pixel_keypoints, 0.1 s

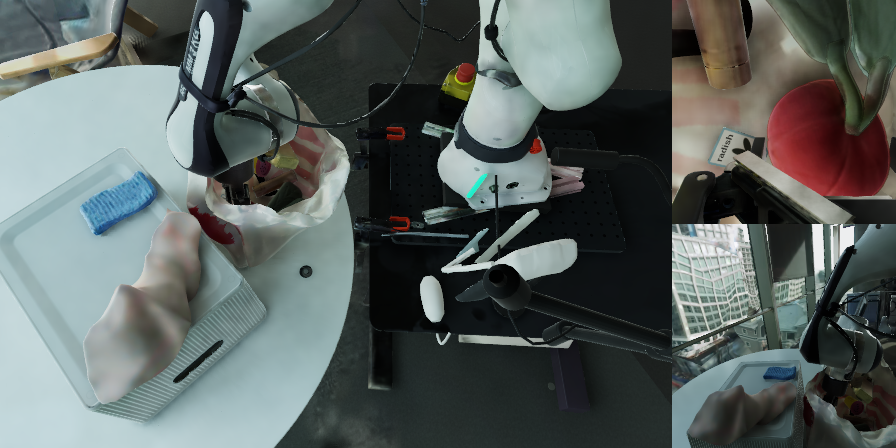R -191 -9 835, -9 71 70, 36 68 -64, 88. Camera 777, 0 -45 -89

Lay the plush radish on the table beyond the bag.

R398420505396467501406520507
